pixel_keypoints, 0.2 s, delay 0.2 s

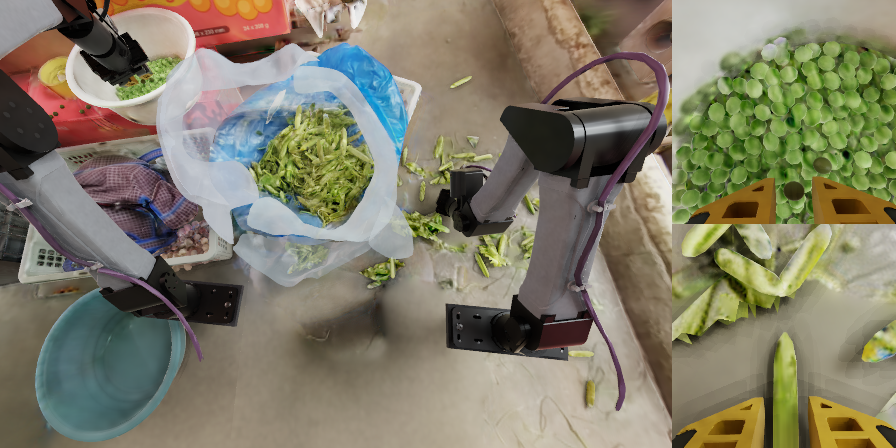R 329 -69 750, 24 -27 93, 93 33 -14, 18. L -452 -338 599, -19 -8 98, 84 -54 12, 14. Camera 737, -5 -29 -96

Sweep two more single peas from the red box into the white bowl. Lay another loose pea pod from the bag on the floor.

R623478501606460502623468499 L268234500312273501294287499
